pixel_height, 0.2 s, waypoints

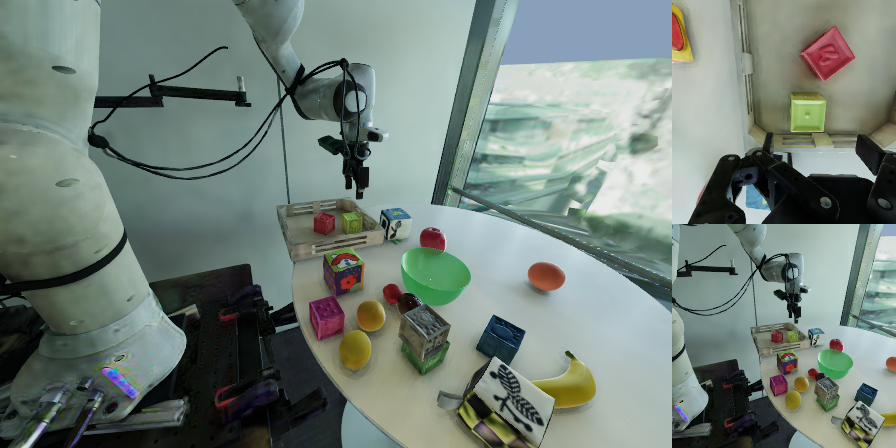R 63 286 722, 0 100 0, -32 1 95, 88. Camera 428, 1 48 88, 100 -2 0

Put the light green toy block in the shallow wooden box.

R354194141500500500500
